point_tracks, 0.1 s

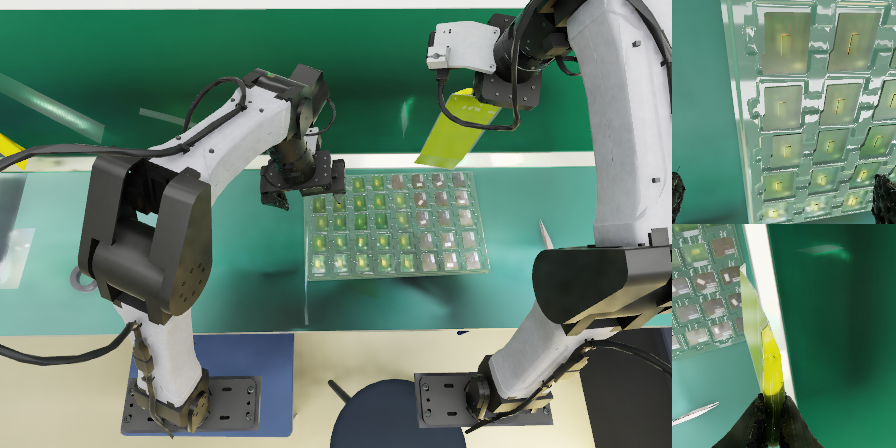R 199 -177 551, -4 9 100, 16 -98 10, 8. L -43 -42 723, 18 47 86, 98 -12 -15, 93. Camera 722, 1 -36 -93
0: (529.7, 44.6, 0.432)
1: (483.3, 101.9, 0.550)
2: (485.9, 81.8, 0.553)
10: (292.8, 158.4, 0.620)
11: (343.4, 196.1, 0.715)
12: (280.5, 204.2, 0.731)

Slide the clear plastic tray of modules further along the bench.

0: (529.5, 44.6, 0.432)
1: (483.5, 99.0, 0.550)
2: (485.4, 84.8, 0.552)
10: (295.6, 166.0, 0.642)
11: (345.3, 202.4, 0.735)
12: (284.0, 210.1, 0.753)
